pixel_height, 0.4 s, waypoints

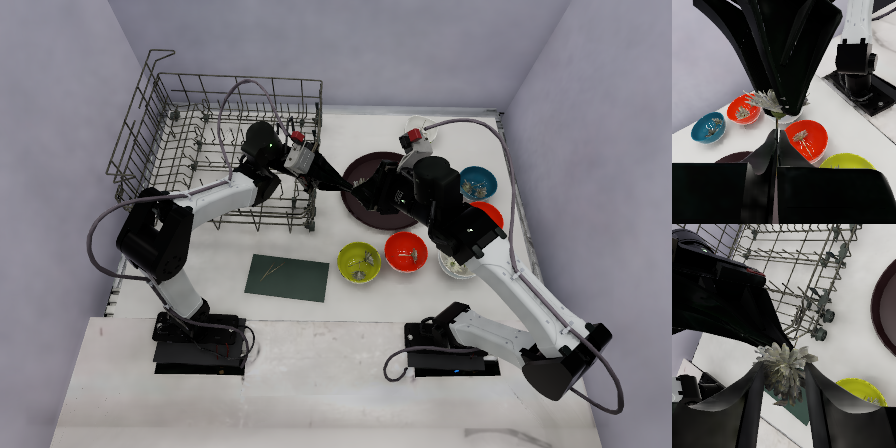R 74 663 430, -58 38 72, 78 52 35, 33. L 46 679 445, 91 -6 -42, -38 31 -87, 0. Camera 976, 2 88 47, 100 -2 0

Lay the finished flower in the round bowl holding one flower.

R366190315502501500490 L350187299501501499513
